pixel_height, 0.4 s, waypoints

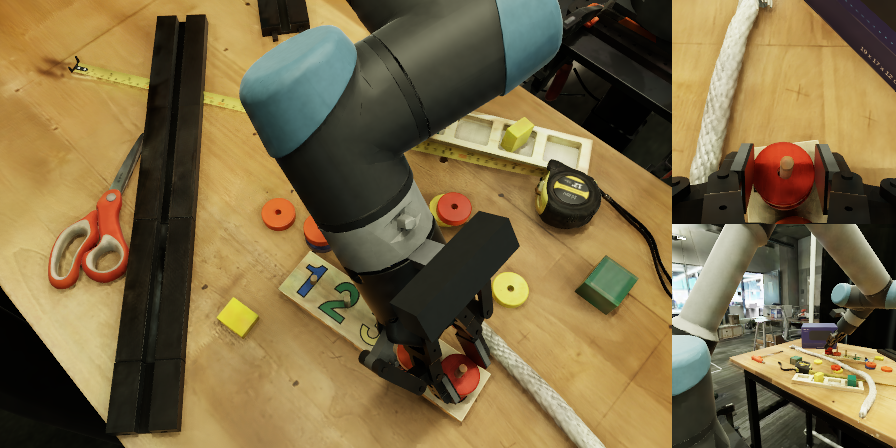R 100 484 109, 44 79 -43, -70 1 -72, 33. Camera 538, -1 89 46, 100 1 0

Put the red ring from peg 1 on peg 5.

R457369049500500500487
